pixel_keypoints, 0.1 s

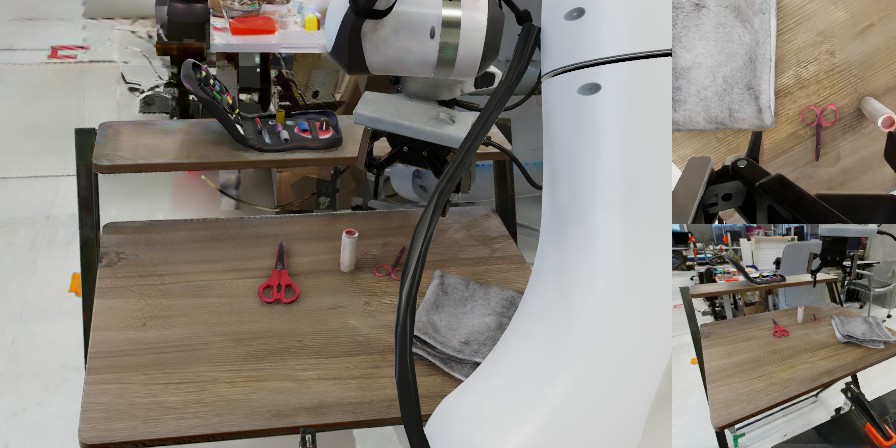R 99 -24 1088, -7 84 54, -93 -25 27, 88. Camera 704, 5 -84 -54

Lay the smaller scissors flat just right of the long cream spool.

R589346486618484488541459486
